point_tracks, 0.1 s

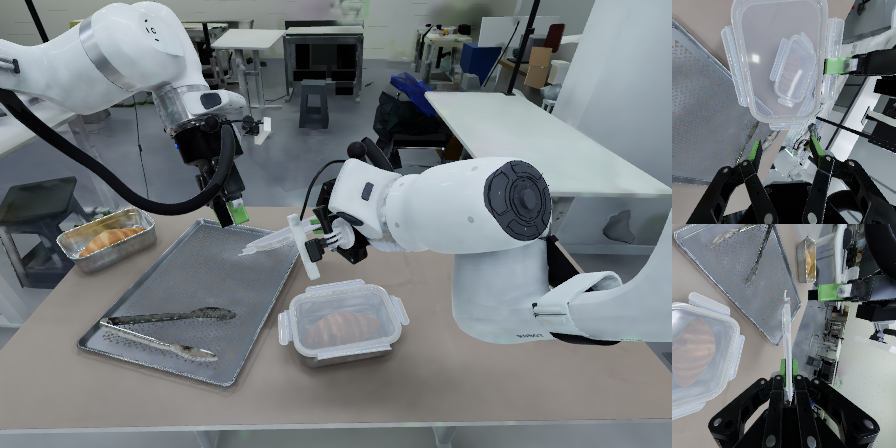R -26 1 571, -54 7 84, -34 -93 -14, 9. L -173 0 575, 34 93 14, 54 -7 -84, 78. Camera 559, 3 -81 -59
0: (363.8, 218.8, 0.471)
1: (323.4, 232.6, 0.573)
2: (317.6, 216.8, 0.569)
10: (205.8, 155.8, 0.558)
11: (242.9, 221.4, 0.534)
12: (226.1, 225.7, 0.616)

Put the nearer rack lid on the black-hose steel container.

0: (363.8, 219.0, 0.471)
1: (322.5, 230.4, 0.573)
2: (318.4, 219.3, 0.570)
10: (209.5, 168.0, 0.562)
11: (247.0, 233.1, 0.536)
12: (230.2, 236.5, 0.619)
